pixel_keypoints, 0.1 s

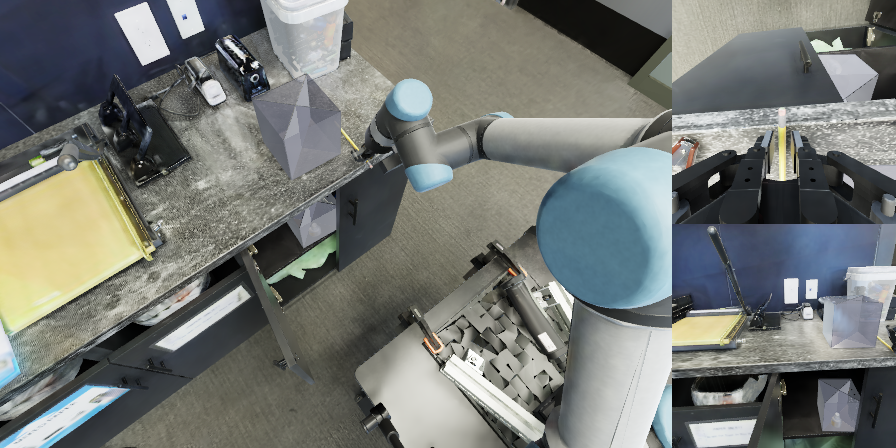R 81 -175 909, -18 15 97, -85 47 -23, 17. Camera 1147, 0 -45 -89

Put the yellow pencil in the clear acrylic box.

R546372504536396503527403505
